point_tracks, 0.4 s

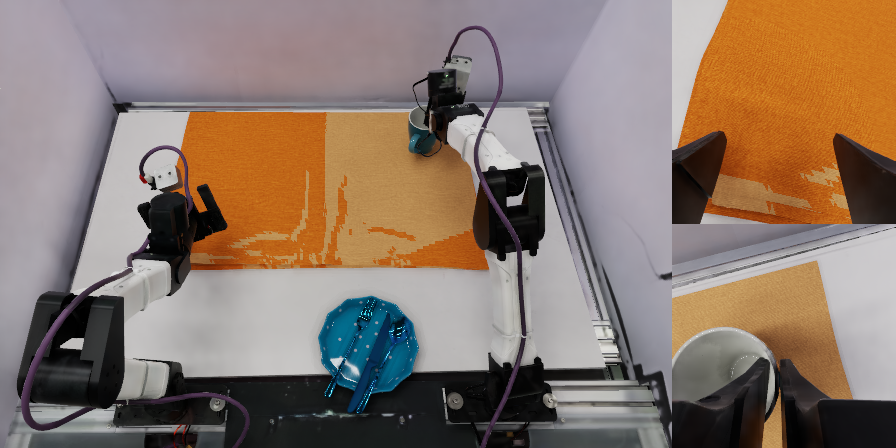R 253 -253 1148, 24 -37 90, 96 24 -16, 8. L -295 -19 1016, -12 -51 85, 95 -30 -4, 85. Camera 964, 1 -51 -86
0: (439.7, 127.2, 1.040)
1: (436.3, 116.4, 1.150)
2: (447.9, 118.7, 1.146)
10: (188.4, 246.5, 0.914)
11: (219.7, 207.6, 1.014)
12: (172.6, 222.6, 1.018)

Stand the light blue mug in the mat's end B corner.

0: (441.7, 128.0, 1.048)
1: (441.6, 115.5, 1.154)
2: (449.8, 117.6, 1.151)
10: (188.4, 246.4, 0.914)
11: (219.7, 207.5, 1.014)
12: (172.6, 222.5, 1.018)
